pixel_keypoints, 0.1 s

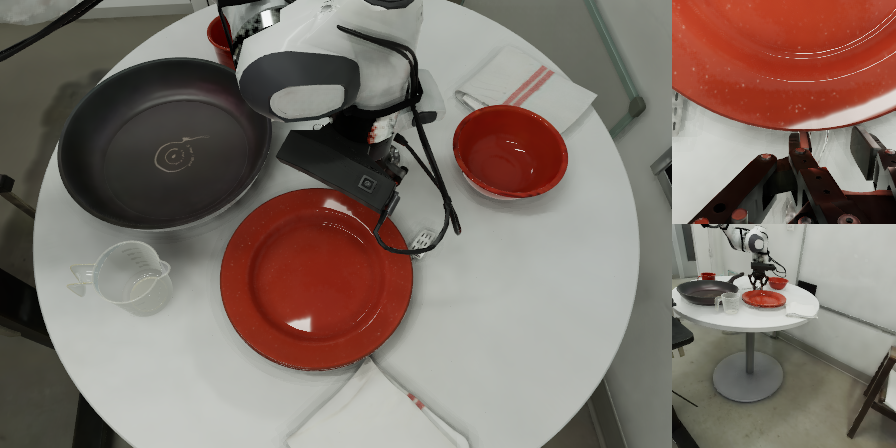R 29 -53 710, -3 46 89, -85 -47 21, 36. Camera 640, 1 -45 -89

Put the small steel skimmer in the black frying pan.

R529379521539463519509439518
